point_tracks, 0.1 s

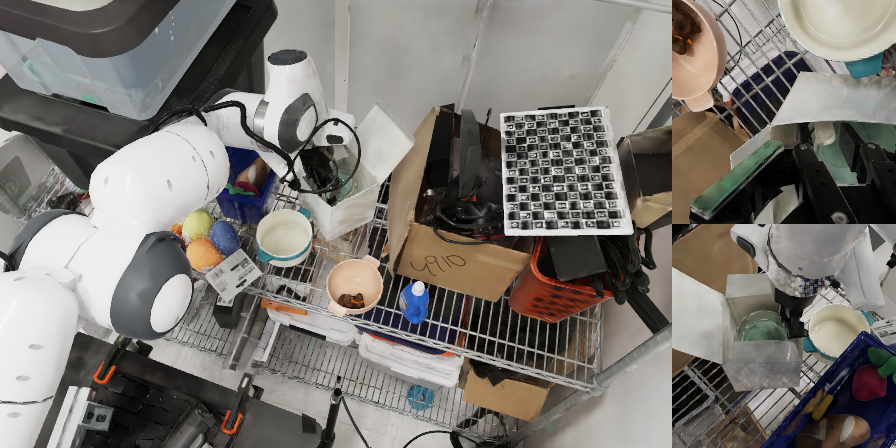R -20 -64 1128, 17 64 75, -55 -57 61, 28. Camera 1038, 1 -54 -84
0: (315.8, 153.7, 1.038)
1: (333.1, 200.6, 1.113)
2: (321.0, 188.7, 1.142)

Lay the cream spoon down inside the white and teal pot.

0: (315.2, 153.2, 1.034)
1: (332.4, 200.2, 1.110)
2: (320.2, 188.1, 1.140)
